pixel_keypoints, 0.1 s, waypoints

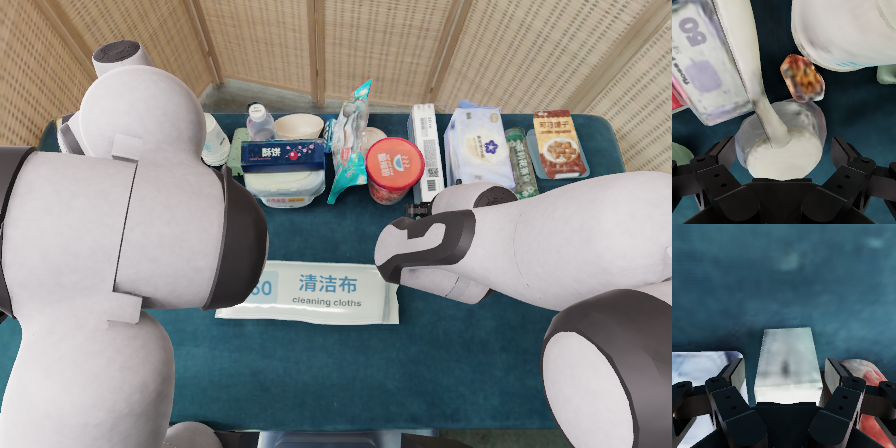R 204 -30 870, -3 -5 100, -100 2 -3, 72. L -343 -98 906, -4 50 87, 97 22 -8, 85. Camera 849, 1 -36 -93

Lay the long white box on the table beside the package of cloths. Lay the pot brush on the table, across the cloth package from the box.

R614480500616477500576479501 L327379501366440501324426500
